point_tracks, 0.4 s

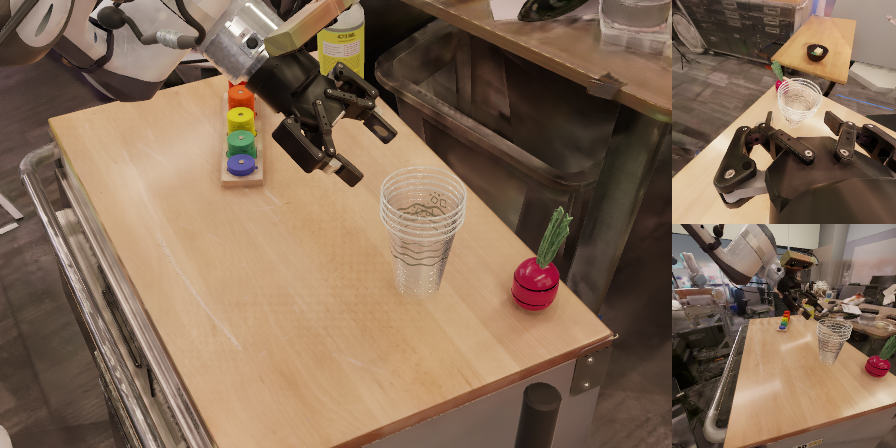R 45 -70 1131, 74 66 9, -43 58 -69, 87. Camera 819, 0 -77 -64
0: (295.6, 87.4, 1.121)
1: (395.9, 135.7, 1.168)
2: (356.5, 187.6, 1.095)

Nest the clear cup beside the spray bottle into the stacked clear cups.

0: (277.5, 52.7, 1.096)
1: (380.2, 106.0, 1.142)
2: (336.1, 155.7, 1.069)
